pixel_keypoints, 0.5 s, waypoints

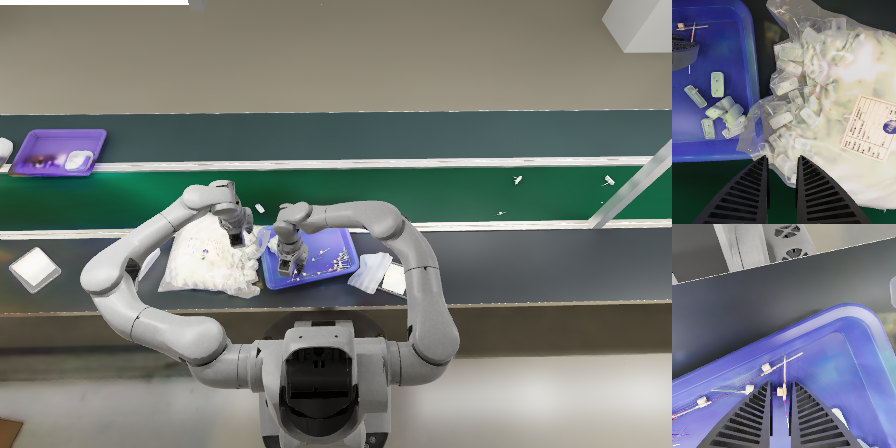R -148 171 1434, -2 53 85, -98 -17 9, 18. L -319 27 1357, -7 27 96, -98 18 -12, 29. Camera 1326, 1 -53 -85

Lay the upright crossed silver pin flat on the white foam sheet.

R457547500463571501457570500 L402497500402513500414510499
